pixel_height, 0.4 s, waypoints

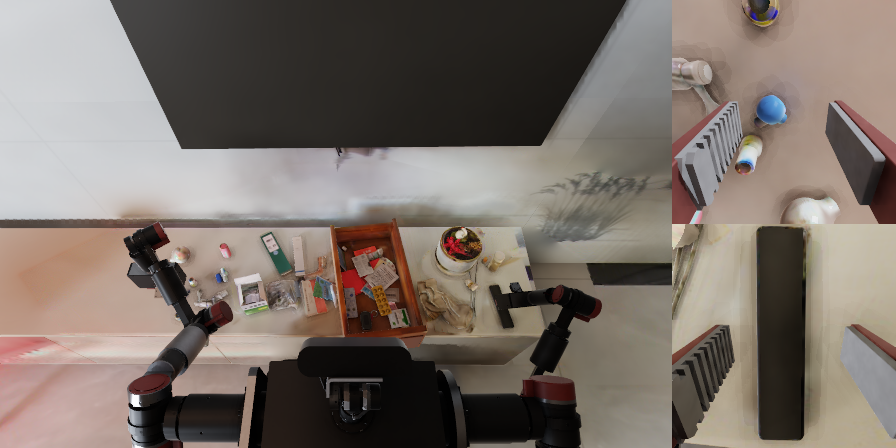R 548 1179 495, -4 94 34, 99 0 10, 54. L -562 1151 526, -1 100 0, -100 -1 0, 45. Camera 1236, -1 82 57, 100 1 0

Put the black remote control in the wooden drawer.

R502305018500500500499 L172291084500500500501
